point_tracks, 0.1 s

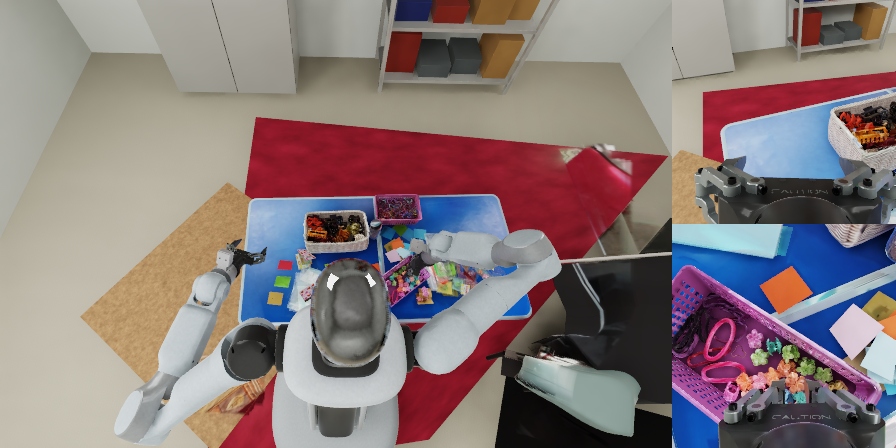R 290 206 1460, -28 44 85, 33 -79 52, 21. L -303 72 1297, 23 -41 88, 95 28 -12, 101. Camera 1432, 2 -46 -89
0: (419.4, 263.4, 1.357)
1: (404.3, 277.5, 1.449)
2: (406.6, 269.0, 1.470)
10: (239.0, 259.4, 1.191)
11: (269.5, 248.0, 1.290)
12: (239.3, 238.6, 1.304)

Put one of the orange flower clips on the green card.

0: (419.3, 259.0, 1.316)
1: (404.1, 272.4, 1.411)
2: (405.8, 266.4, 1.426)
